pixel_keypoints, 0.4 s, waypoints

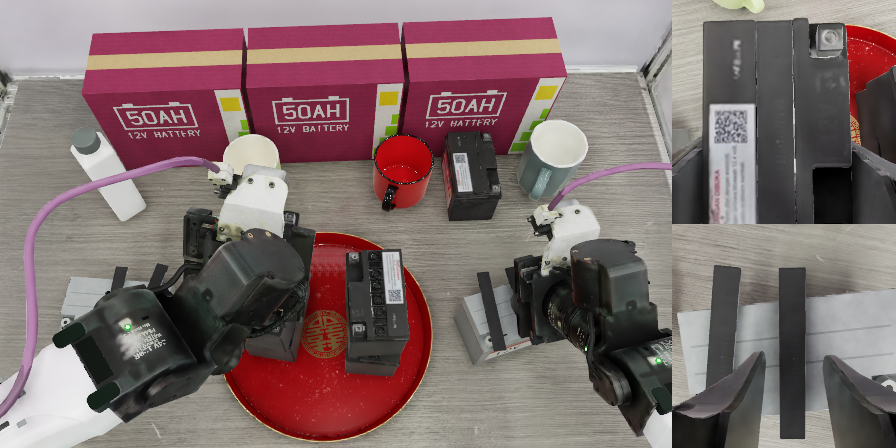R 247 93 772, -15 -29 94, 98 -20 9, 32. L -86 44 674, 12 -44 89, 98 17 -4, 71. Camera 858, -1 -45 -89

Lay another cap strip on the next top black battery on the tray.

R743677500672617500715603500 L386640444453548451385530451
